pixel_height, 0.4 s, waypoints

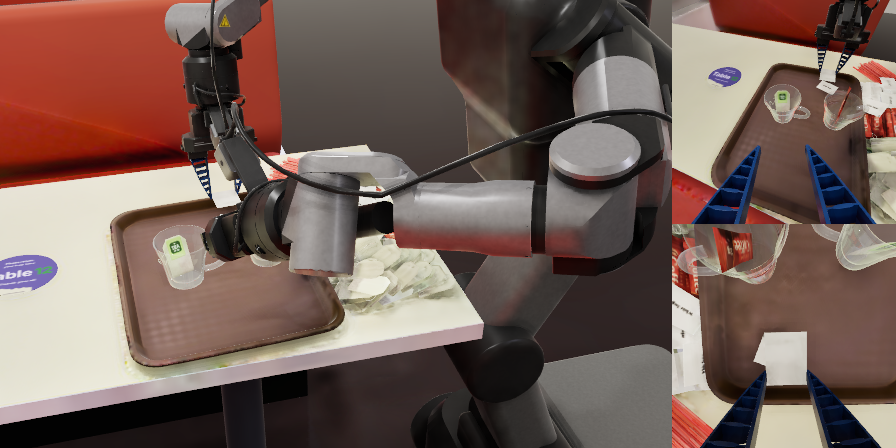R -195 675 1179, 7 97 -22, -94 -1 -34, 42. L -141 570 868, -49 53 69, 81 -1 58, 46. Camera 739, 0 53 85, 100 0 0

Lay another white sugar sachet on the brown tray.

R190205051498533499490 L229237169500500500501
